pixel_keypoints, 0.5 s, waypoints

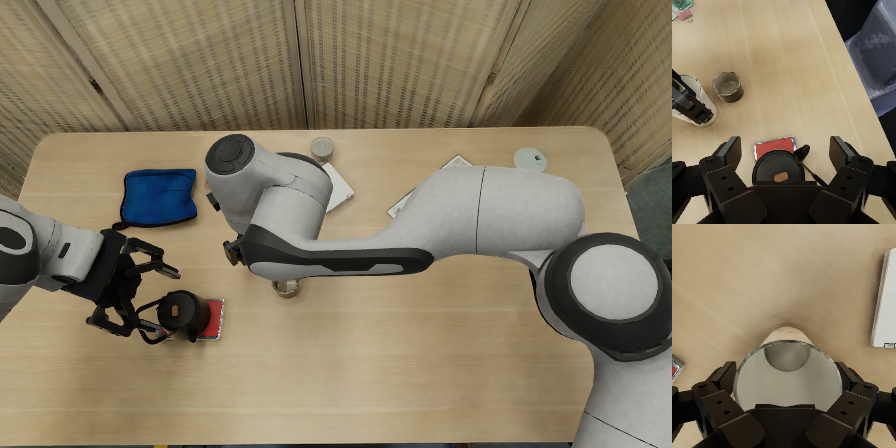R -141 48 880, 0 43 90, 79 -55 26, 85. L -279 123 707, 57 46 68, -21 88 -42, 78. Camera 880, -1 -42 -91

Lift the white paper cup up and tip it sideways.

R420495498409555499451514497 L259571500319656502339574499
